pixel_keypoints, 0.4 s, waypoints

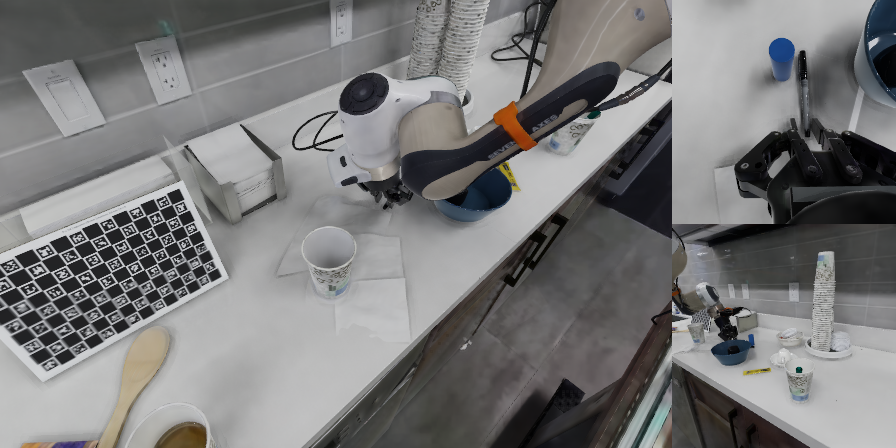R 110 -55 788, 21 35 91, 85 40 -35, 29. Camera 556, 1 -68 -73

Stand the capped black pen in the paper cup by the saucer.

R545425500545462494554466507
